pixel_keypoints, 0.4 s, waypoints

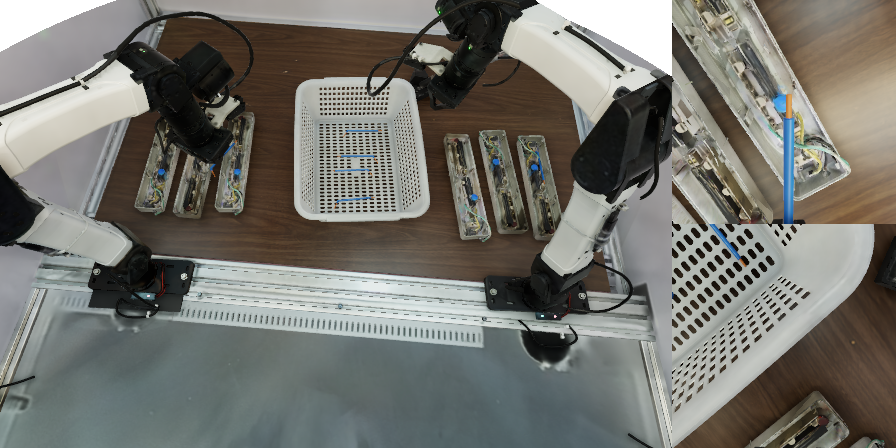R 210 -250 785, -14 21 97, 62 -75 25, 19. L -234 -130 757, 6 31 95, 86 47 -21, 3. Camera 776, 1 -40 -92

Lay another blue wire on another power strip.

R576246536553315529559288531 L288362524325403527317401522
